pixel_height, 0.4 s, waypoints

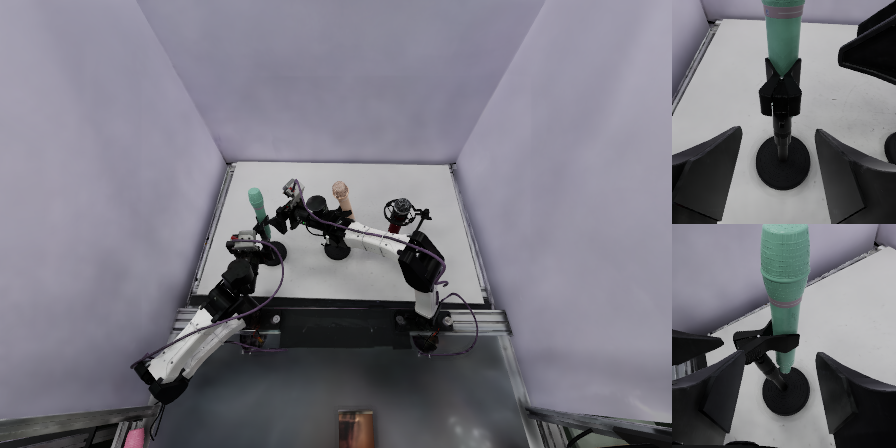R -208 713 463, -90 12 41, 43 23 87, 67. L -276 762 391, -5 12 99, 100 0 5, 66. Camera 978, -1 86 51, 100 1 0

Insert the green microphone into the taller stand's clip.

R277215261499500499501 L258241216500500500501
